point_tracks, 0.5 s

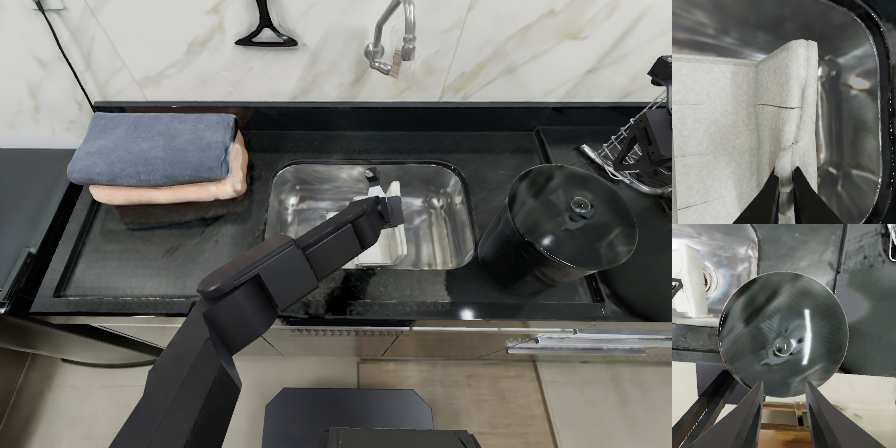R 437 -90 501, 0 28 96, 100 -7 2, 33. L 137 -21 845, 43 2 90, 89 -19 -42, 9. Camera 931, -1 -47 -88
0: (721.3, 115.1, 0.386)
1: (615.2, 164.3, 0.501)
2: (650.2, 161.8, 0.502)
10: (375.2, 213.3, 0.737)
11: (396.7, 214.3, 0.839)
12: (385.6, 216.6, 0.851)

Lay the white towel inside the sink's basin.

0: (721.3, 115.1, 0.386)
1: (615.4, 164.2, 0.501)
2: (650.1, 161.8, 0.502)
10: (380.5, 229.8, 0.793)
11: (402.0, 227.6, 0.892)
12: (394.9, 229.4, 0.901)
